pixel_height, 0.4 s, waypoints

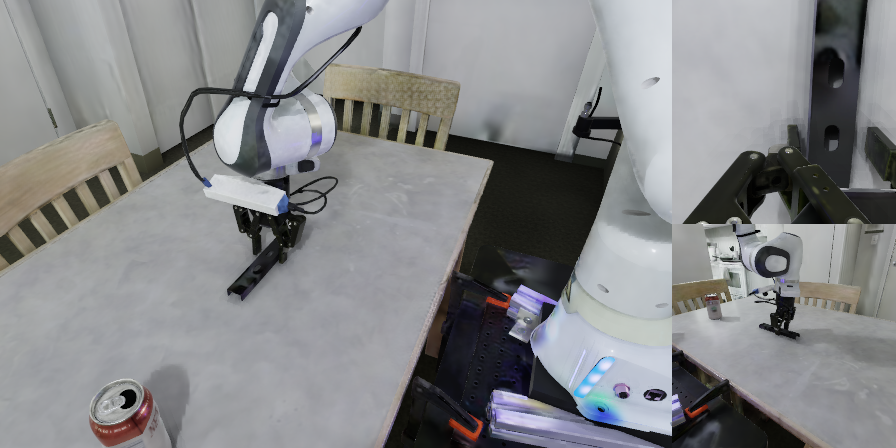R -126 546 655, -5 99 -13, -91 0 42, 54. Camera 558, 0 59 81, 100 0 0

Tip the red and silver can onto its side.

R270252017500500500499
